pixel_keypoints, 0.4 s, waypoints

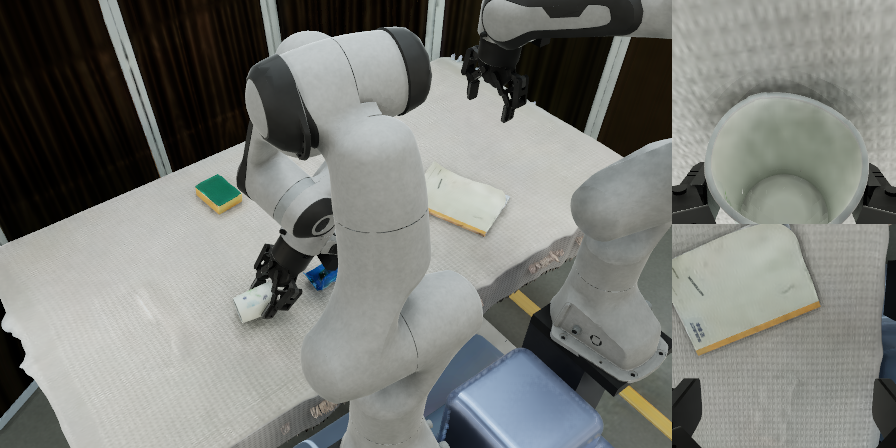R 293 -225 1317, 0 71 70, 57 57 -59, 85. L -144 149 1341, -50 76 41, 43 63 -64, 58. Camera 1081, 0 -71 -70

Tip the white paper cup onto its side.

L457545497434632499421593496
